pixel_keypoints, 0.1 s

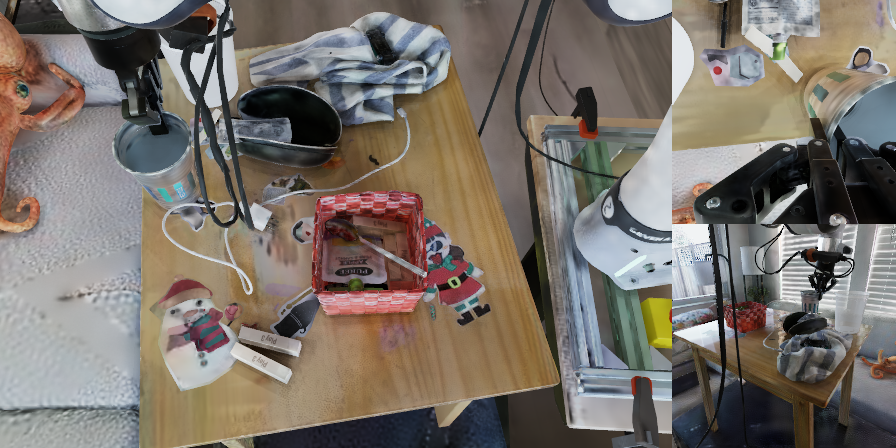R -231 -131 691, 2 56 83, 12 82 -56, 8. Camera 660, -1 -45 -89

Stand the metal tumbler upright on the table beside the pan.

R292241501325343501324362505
